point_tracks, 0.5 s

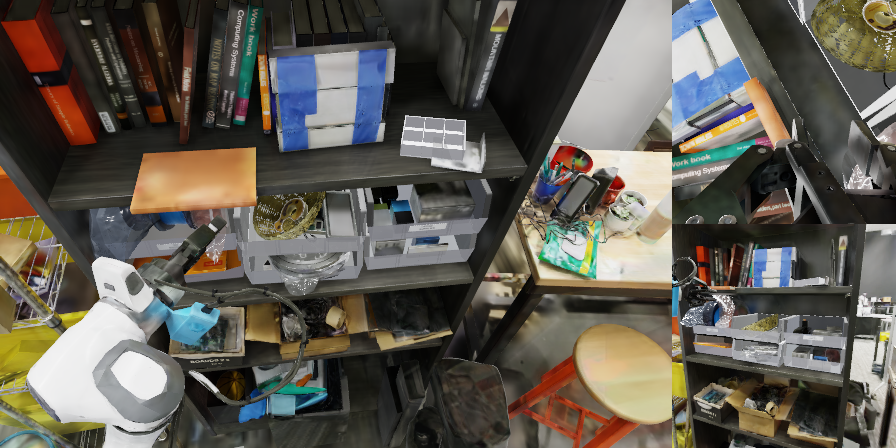R -211 8 750, 44 -62 65, -51 43 75, 37. Camera 1053, 1 -63 -77
0: (166.8, 276.4, 0.672)
1: (219.9, 221.5, 0.729)
2: (209.9, 235.3, 0.772)

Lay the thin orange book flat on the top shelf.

0: (135.1, 282.7, 0.644)
1: (178.3, 214.2, 0.692)
2: (184.6, 234.7, 0.737)
